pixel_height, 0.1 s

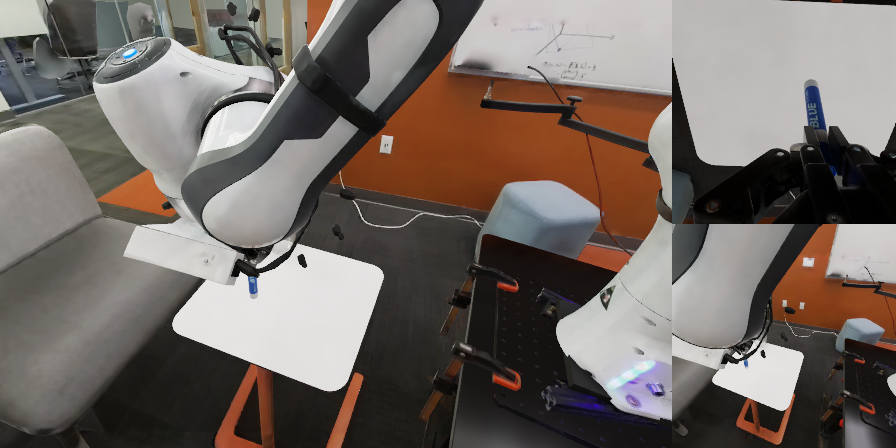R -129 380 380, 10 95 29, -95 1 30, 16. Camera 593, 4 61 79, 100 -6 0

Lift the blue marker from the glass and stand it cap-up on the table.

R253278188507509499485
